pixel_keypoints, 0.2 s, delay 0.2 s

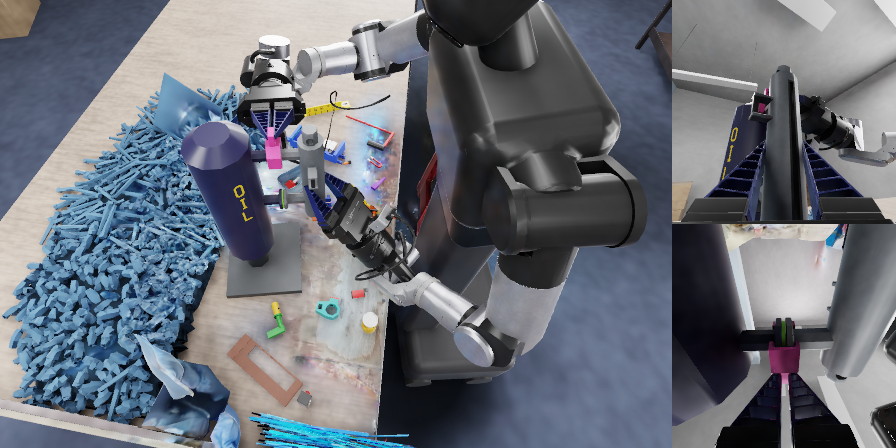R -107 -147 623, 9 73 -68, 100 -7 5, 10. L -40 -83 723, -56 -65 -51, 44 -76 48, 44. Camera 887, 0 -53 -85

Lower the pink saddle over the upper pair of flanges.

R439320511431375513443373512 L513496500482430485477440515
